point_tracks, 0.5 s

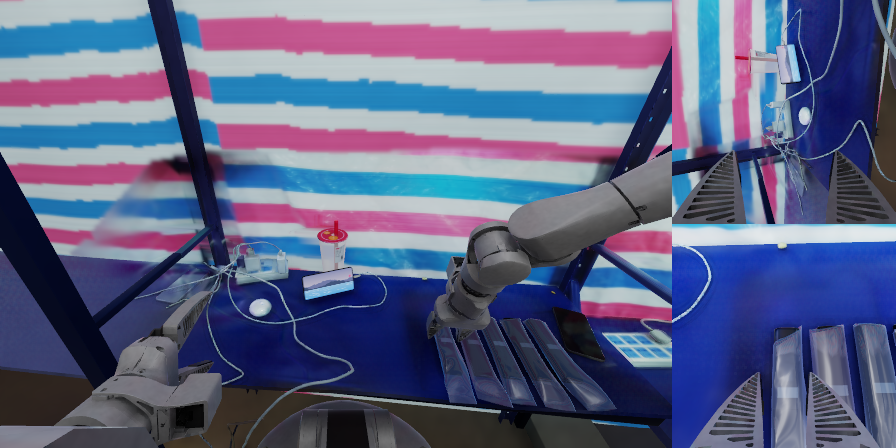R 267 272 668, 4 68 73, 99 6 -11, 59. L -235 191 488, 0 -8 100, -2 100 8, 119. Base. Camera 565, 0 -89 -45
0: (458.1, 312.7, 0.580)
1: (427.7, 332.8, 0.672)
2: (461.1, 336.1, 0.663)
10: (163.4, 371.7, 0.368)
11: (206.0, 366.7, 0.494)
12: (204.8, 292.2, 0.482)
base: (0.000, 0.000, 0.000)

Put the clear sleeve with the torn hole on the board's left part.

0: (457.8, 312.6, 0.581)
1: (435.9, 333.5, 0.670)
2: (451.8, 335.0, 0.666)
10: (163.3, 371.7, 0.368)
11: (206.0, 366.6, 0.494)
12: (204.7, 292.2, 0.482)
